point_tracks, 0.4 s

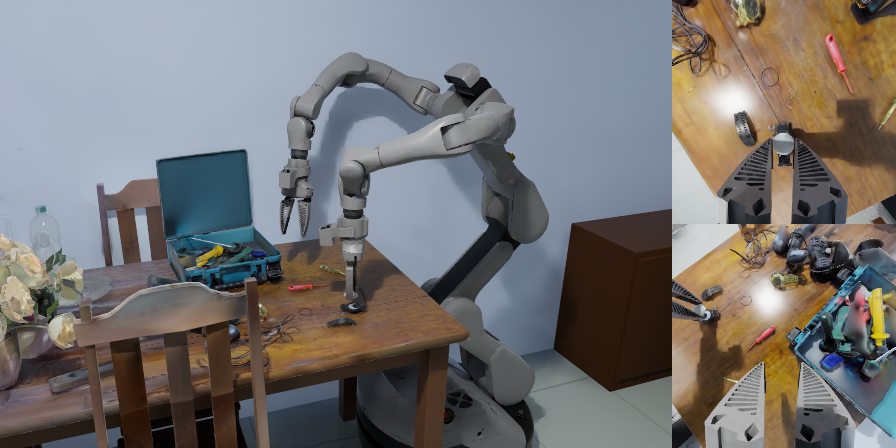R -139 24 1939, -8 99 14, -92 -13 36, 60. L 44 200 1748, -1 94 35, 16 -34 93, 38. Camera 850, 0 -94 -34
0: (296.1, 195.1, 1.922)
1: (304.6, 233.0, 1.925)
2: (282.7, 229.9, 1.954)
10: (351.7, 254.5, 1.706)
11: (352.3, 287.5, 1.775)
12: (349.6, 296.3, 1.721)

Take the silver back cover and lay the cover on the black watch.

0: (296.1, 195.1, 1.922)
1: (304.8, 233.1, 1.924)
2: (282.5, 229.9, 1.954)
10: (354.0, 259.7, 1.712)
11: (354.4, 293.0, 1.778)
12: (352.0, 300.9, 1.730)
